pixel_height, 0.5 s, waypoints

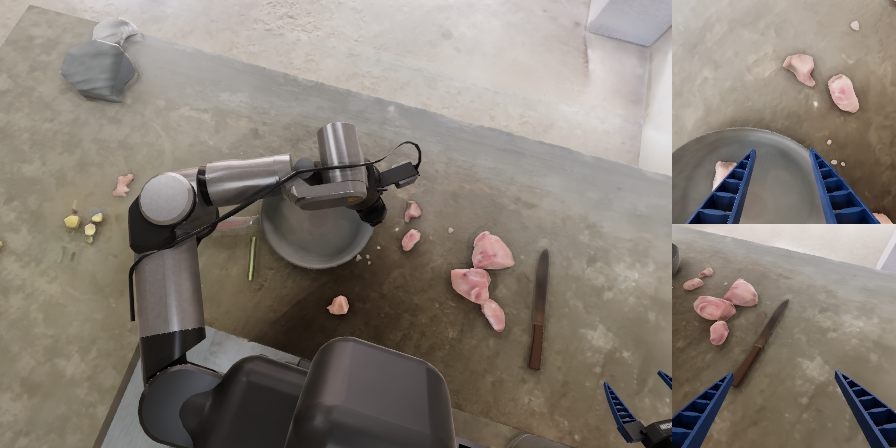R 544 772 -66, -15 60 78, 98 1 19, 101. L 78 841 297, 27 95 12, 43 -1 -90, 54. Camera 931, 0 96 29, 100 0 0

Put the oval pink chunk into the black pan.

R637384159500500500499 L414232076496471509501
